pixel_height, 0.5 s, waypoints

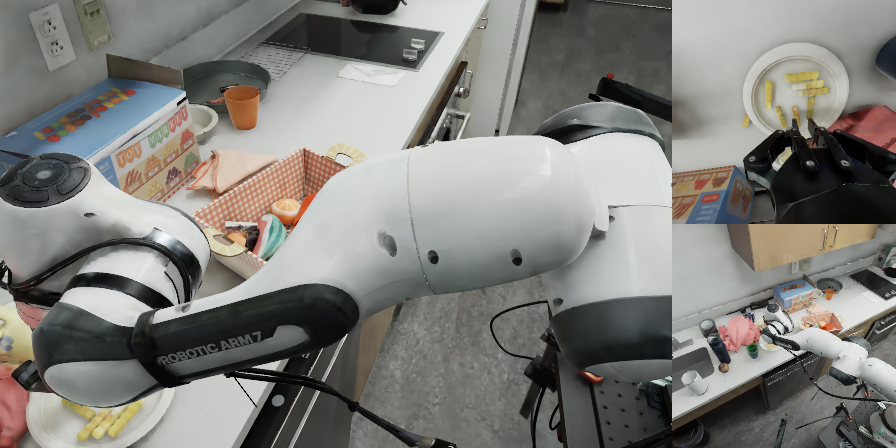R -325 576 385, -27 96 11, -53 -5 -84, 24. Camera 819, 0 65 76, 100 0 0

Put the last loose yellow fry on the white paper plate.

R135303260494551490501
